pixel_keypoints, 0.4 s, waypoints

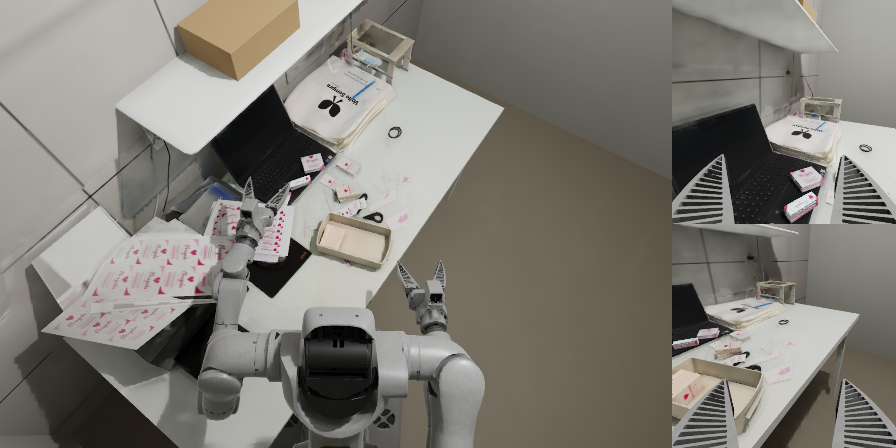R 258 125 1254, -1 -64 77, 100 0 1, 119. L -221 -134 1342, 19 -78 60, 98 16 -11, 119. Camera 1374, 0 -46 -89

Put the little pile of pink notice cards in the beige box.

L437470569466449585429446590
